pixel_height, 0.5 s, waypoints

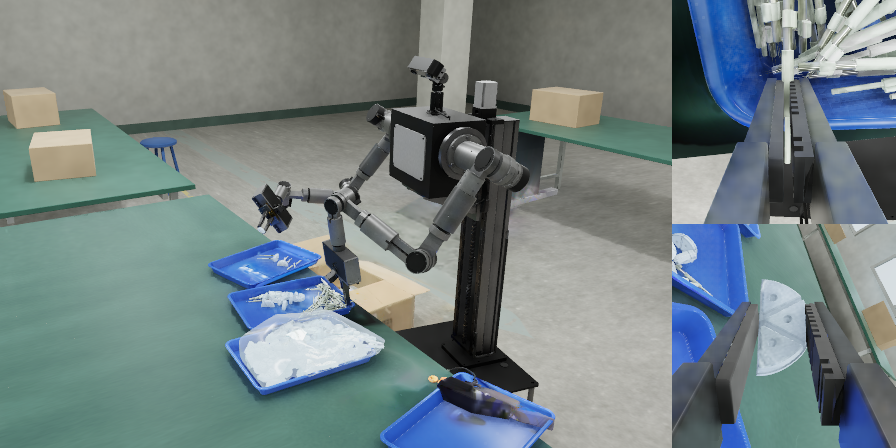R -245 699 1878, -17 19 -97, -55 -83 -7, 19. L 34 826 1600, 14 99 7, -40 -1 92, 3. Camera 864, 0 34 94, 100 0 0

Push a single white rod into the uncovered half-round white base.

R262228165500500500481 L348296053509501480497
